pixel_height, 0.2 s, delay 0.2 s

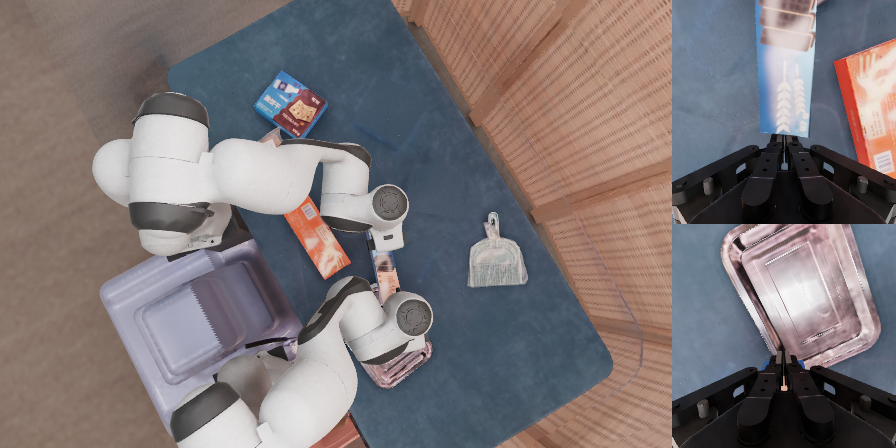R 146 1278 -84, 0 100 -1, -98 0 -21, 1. L 100 1280 138, -1 100 0, -98 -1 -21, 1. Camera 1383, 0 99 10, 100 0 0

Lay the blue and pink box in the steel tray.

R404326105501483500499 L375246103499483500499
